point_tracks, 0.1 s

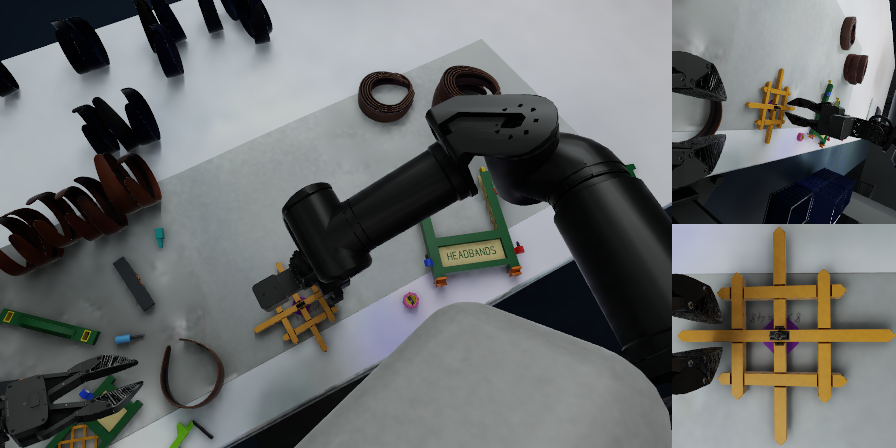R -16 140 864, 1 37 93, -50 -80 33, 23. L -336 250 668, 83 -19 52, 49 69 -53, 34. Camera 872, 0 -38 -93
0: (327.0, 274.6, 0.753)
1: (333.5, 297.7, 0.857)
2: (323.5, 280.4, 0.871)
10: (45.9, 405.3, 0.606)
11: (136.9, 389.7, 0.653)
12: (129.8, 360.6, 0.682)

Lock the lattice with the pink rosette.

0: (327.0, 274.7, 0.753)
1: (333.7, 298.2, 0.857)
2: (323.4, 280.3, 0.872)
10: (46.0, 405.2, 0.606)
11: (137.0, 389.8, 0.653)
12: (129.8, 360.5, 0.682)
